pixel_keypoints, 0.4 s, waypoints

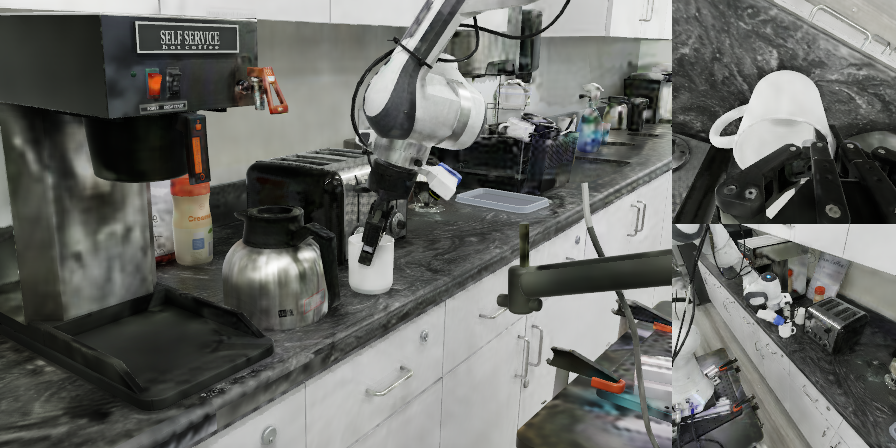R 52 55 1100, -28 92 29, -22 23 -95, 8. Camera 405, 0 -97 -26

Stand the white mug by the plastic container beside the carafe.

R545452506526542520520557493
